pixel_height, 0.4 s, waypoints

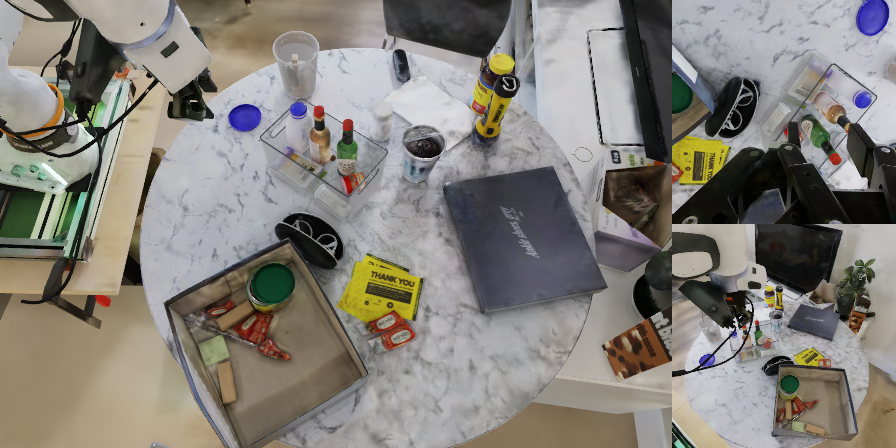R -202 565 500, 11 96 24, 6 -25 97, 41. Camera 974, 0 89 45, 100 0 0

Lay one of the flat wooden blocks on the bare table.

R218211279498472498499
